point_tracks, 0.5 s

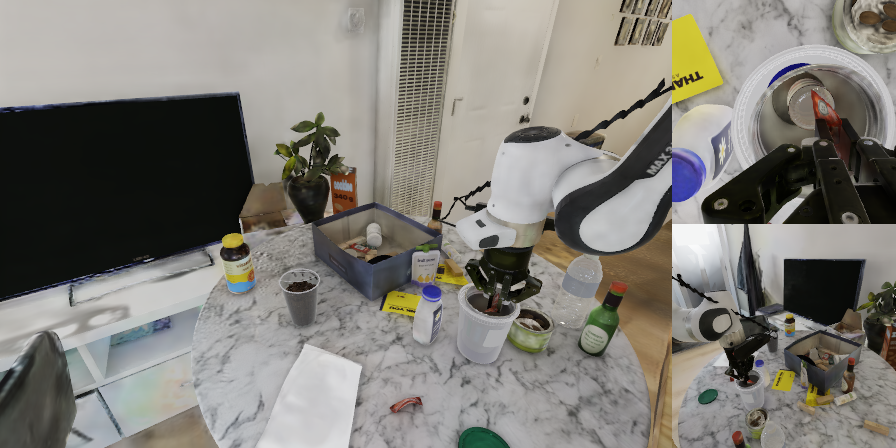R 319 160 646, 10 84 53, 78 26 -57, 12. Camera 583, -2 -89 -46
0: (506.0, 256.5, 0.583)
1: (487.1, 300.6, 0.656)
2: (504.1, 307.1, 0.637)

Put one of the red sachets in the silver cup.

0: (502.1, 264.2, 0.593)
1: (487.1, 307.2, 0.664)
2: (497.4, 311.4, 0.653)
